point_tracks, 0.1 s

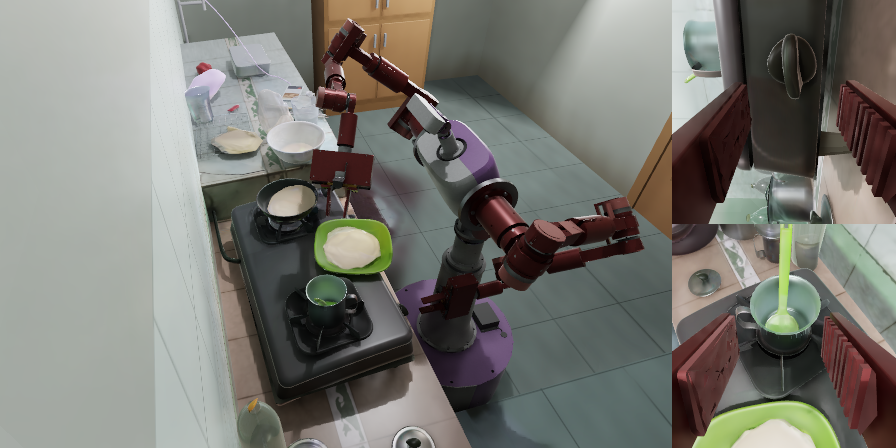R 2 -31 1223, -13 99 -4, -98 -12 15, 39. L 278 254 1438, -96 19 -22, -1 74 67, 40. Camera 1237, 0 -75 -66
0: (342.5, 167.7, 1.227)
1: (347.5, 213.6, 1.218)
2: (325.8, 211.0, 1.227)
10: (459.5, 296.7, 1.465)
11: (423.7, 311.2, 1.458)
12: (426.3, 299.3, 1.418)

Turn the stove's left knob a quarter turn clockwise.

0: (342.4, 167.8, 1.228)
1: (347.4, 213.6, 1.218)
2: (325.8, 211.0, 1.227)
10: (460.4, 296.7, 1.464)
11: (424.5, 311.0, 1.460)
12: (427.1, 299.1, 1.419)
